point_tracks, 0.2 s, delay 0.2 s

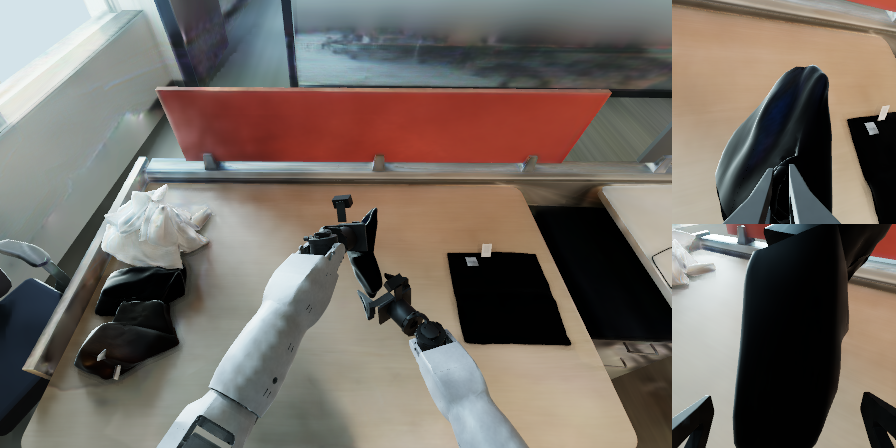R 104 167 902, -53 -47 70, 84 -42 35, 89. L 61 20 884, 42 -16 89, 90 -5 -43, 10. Base. Camera 974, 1 -62 -78
0: (404.0, 314.8, 0.818)
1: (357.9, 295.5, 0.883)
2: (389.7, 276.0, 0.921)
10: (340.8, 241.0, 0.776)
11: (364.2, 231.3, 0.877)
12: (353.8, 231.7, 0.890)
base: (0.000, 0.000, 0.000)

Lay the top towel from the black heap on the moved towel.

0: (404.0, 315.0, 0.818)
1: (364.4, 291.6, 0.890)
2: (383.6, 279.9, 0.913)
10: (340.8, 241.0, 0.776)
11: (362.5, 231.4, 0.879)
12: (355.5, 231.7, 0.888)
